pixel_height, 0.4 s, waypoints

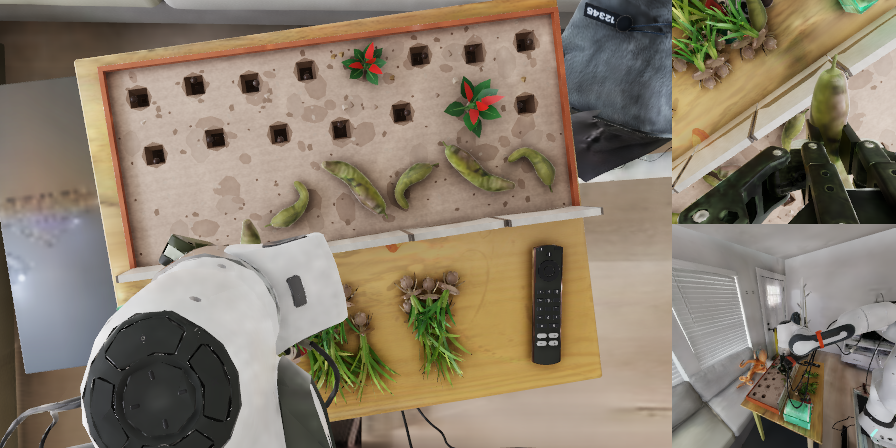R -64 605 -82, 0 100 3, -89 -1 46, 17. Camera 777, 5 100 -6, 100 -5 0

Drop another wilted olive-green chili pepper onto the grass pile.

R288336156497490500483
